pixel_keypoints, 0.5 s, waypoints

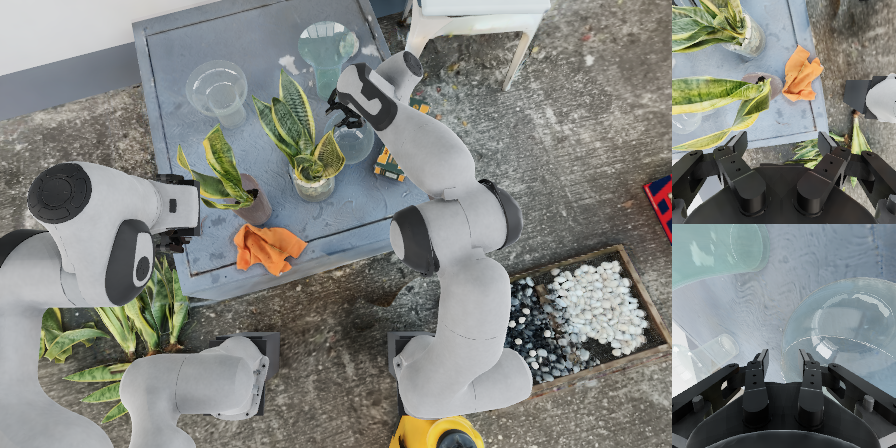R -4 -330 1079, -56 13 82, 63 71 32, 38. L -303 -16 707, 0 6 100, 2 100 -6, 85. Camera 1394, -2 -26 -97

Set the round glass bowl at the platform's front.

R523317499494332501504351498
